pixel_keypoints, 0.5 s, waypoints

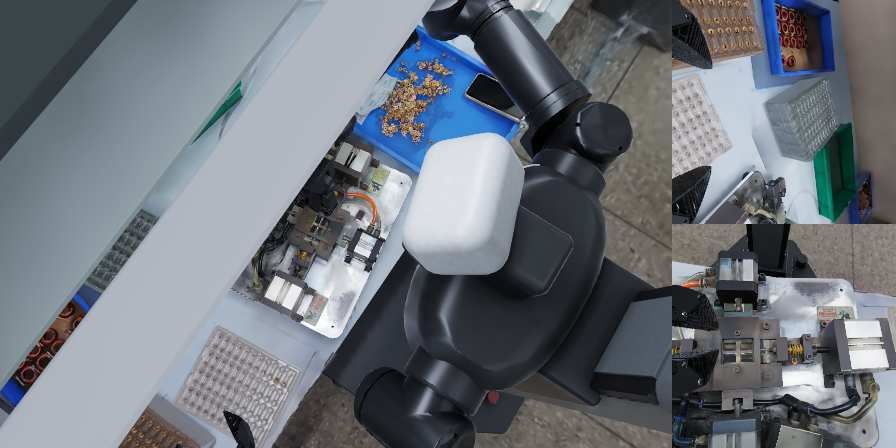R -30 -30 1169, 15 53 84, -86 -35 38, 18. L -246 366 981, -46 -52 72, 82 -56 13, 92. Camera 1288, 0 -23 -97

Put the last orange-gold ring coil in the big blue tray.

R447486515469535512452525514
